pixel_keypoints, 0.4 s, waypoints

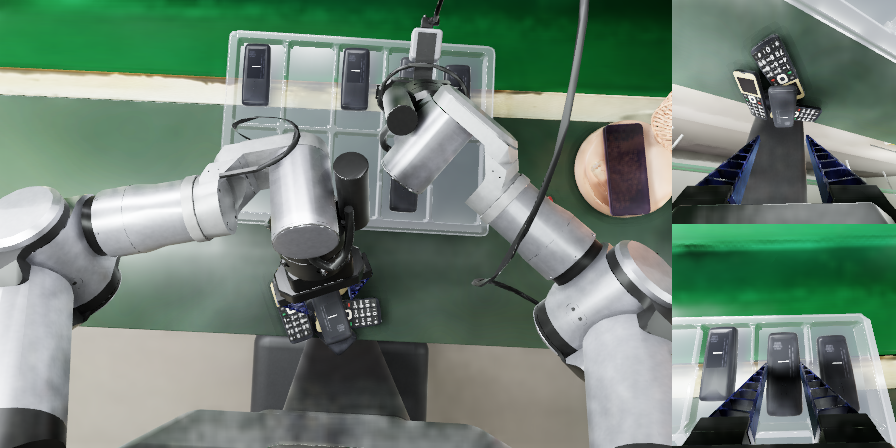R 130 -234 842, 4 -53 85, 100 7 0, 47. L -12 115 745, 7 49 87, 95 -30 9, 69. Camera 854, 0 -5 -100

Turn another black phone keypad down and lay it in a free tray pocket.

R583330508552293507600298506 L486568504521604504462632500
